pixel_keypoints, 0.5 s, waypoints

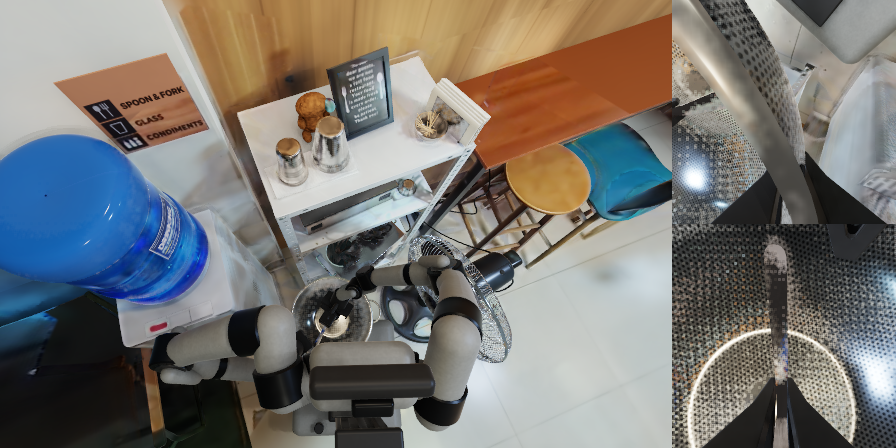R -24 339 1194, -34 79 52, -85 -49 18, 7. L -114 393 1160, 18 0 98, -75 65 13, 11. Camera 680, 1 -36 -93

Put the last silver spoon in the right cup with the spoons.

R506606492496642494493639493 L456689501466673500469667501
